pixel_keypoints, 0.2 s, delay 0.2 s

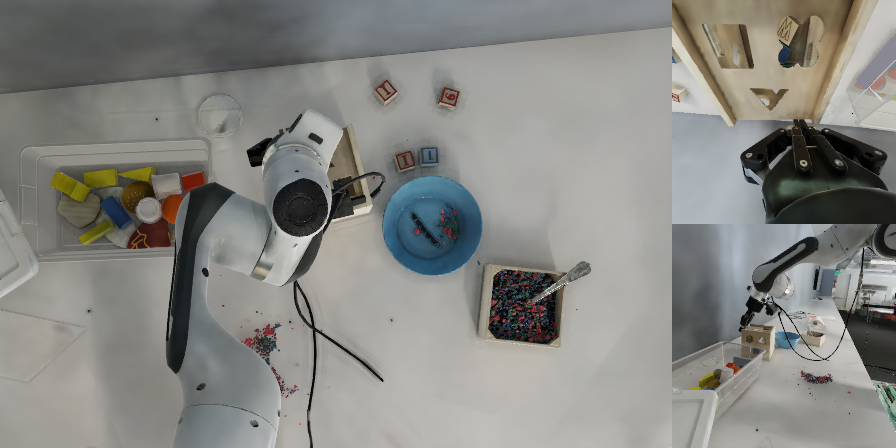R -83 -146 1179, -11 -38 92, -97 25 -2, 7. Camera 1301, 0 -7 -100

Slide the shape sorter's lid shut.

R457397446474356451432372451
